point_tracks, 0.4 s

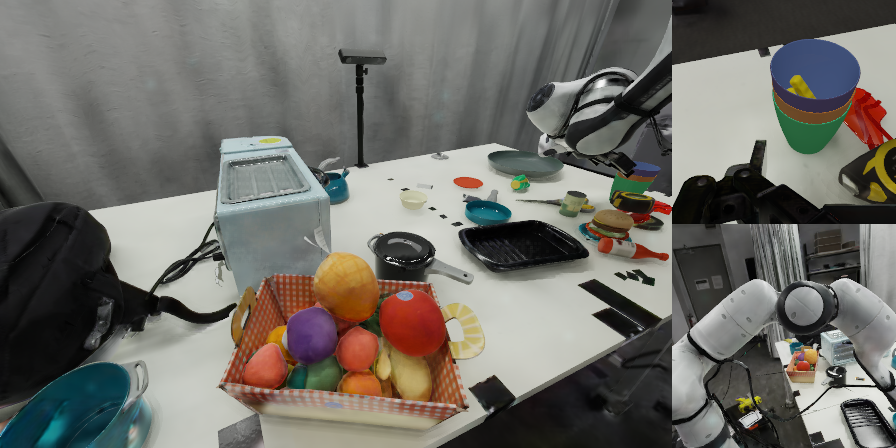R 767 -153 753, 85 42 33, 7 52 -85, 88. Camera 403, -3 -85 -53
0: (590.3, 146.3, 0.714)
1: (596.6, 162.2, 0.799)
2: (633.3, 175.8, 0.708)

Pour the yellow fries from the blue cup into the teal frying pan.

0: (605.6, 144.9, 0.722)
1: (610.6, 160.8, 0.807)
2: (648.5, 174.0, 0.715)
